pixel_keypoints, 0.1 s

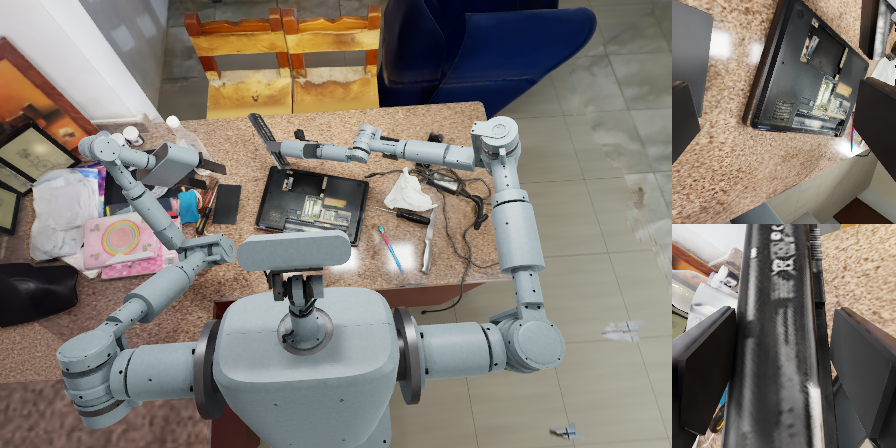R -184 -242 1150, -81 -21 56, 58 -13 80, 51. L -357 -134 1061, 60 11 80, 76 -40 -51, 88. Camera 1157, 0 -34 -94

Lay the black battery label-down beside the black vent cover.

R475395493440386501446388475 L343415508394409494376439503
